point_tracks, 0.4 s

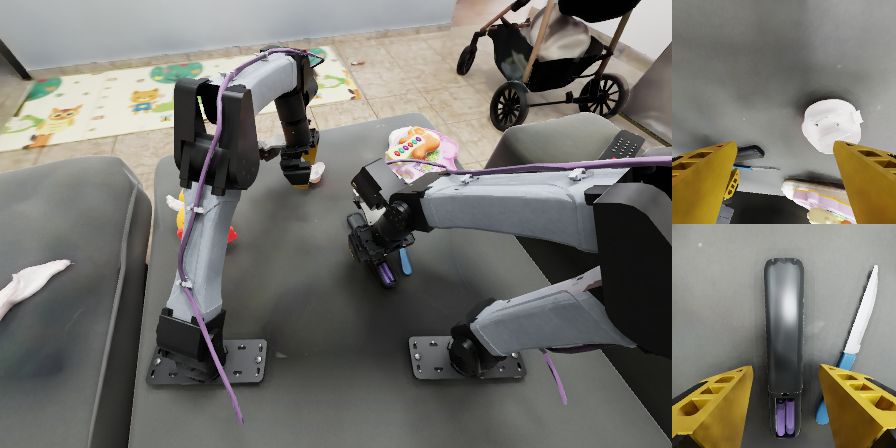R 84 46 628, -13 31 94, 92 -31 23, 63. L -71 -125 698, 14 71 69, 9 -70 71, 93. Camera 570, 1 -58 -81
0: (391.2, 228.6, 0.515)
1: (357.1, 251.3, 0.619)
2: (391.0, 239.0, 0.638)
10: (295.2, 125.6, 0.615)
11: (310.3, 159.7, 0.738)
12: (302.7, 186.7, 0.658)

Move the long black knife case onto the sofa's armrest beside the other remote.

0: (389.3, 231.7, 0.525)
1: (355.6, 252.6, 0.629)
2: (388.8, 240.5, 0.648)
10: (295.1, 125.7, 0.615)
11: (310.2, 159.9, 0.738)
12: (302.6, 186.8, 0.658)
